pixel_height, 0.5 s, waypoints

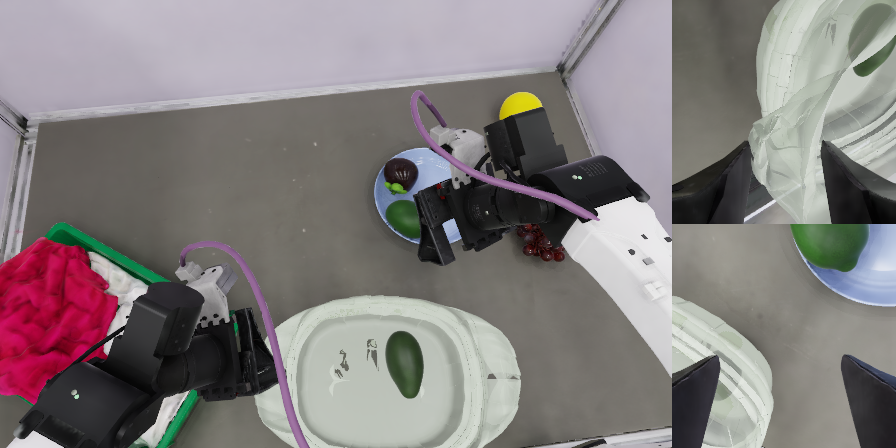R 161 608 224, -41 88 24, 84 26 48, 84. L -98 621 40, 52 81 27, 83 -55 5, 46. Camera 757, 0 93 38, 100 0 0

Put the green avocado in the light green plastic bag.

R438209082535458538501 L264371135500500500454
